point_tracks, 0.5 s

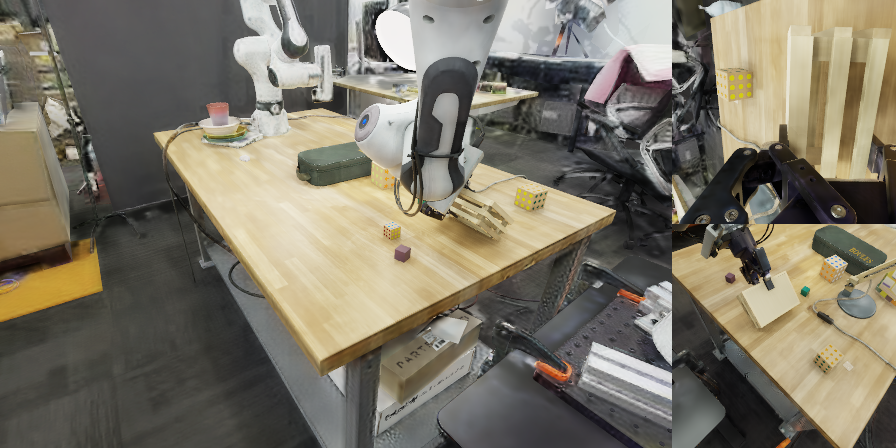R 288 -49 853, 69 36 62, -53 84 10, 60. Camera 460, -1 -87 -49
0: (433.6, 180.0, 0.779)
1: (470.9, 188.1, 0.849)
2: (451.4, 217.3, 0.857)

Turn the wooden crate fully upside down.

0: (425.8, 189.5, 0.797)
1: (461.9, 196.2, 0.865)
2: (453.5, 211.2, 0.873)
